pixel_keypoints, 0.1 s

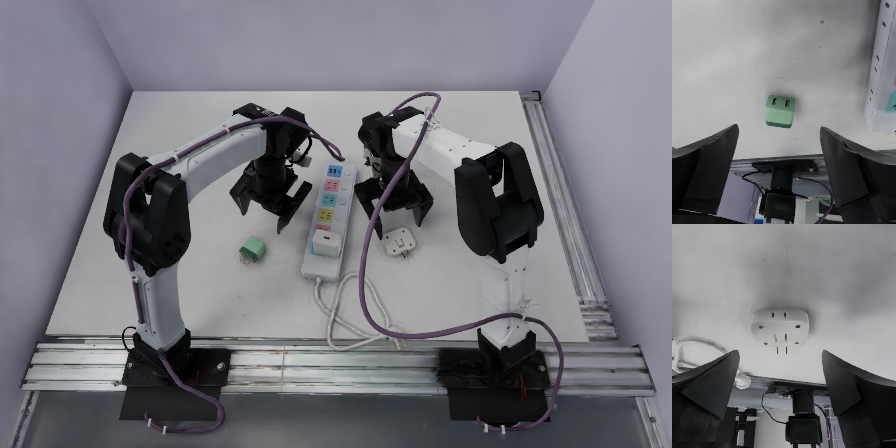R 134 3 893, 5 58 81, 94 -30 15, 87. L -154 -16 878, -10 47 88, 88 45 -14, 87. Camera 836, -2 -49 -87

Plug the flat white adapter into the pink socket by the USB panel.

R567451493542521488587498488 L410451501432533470391495490
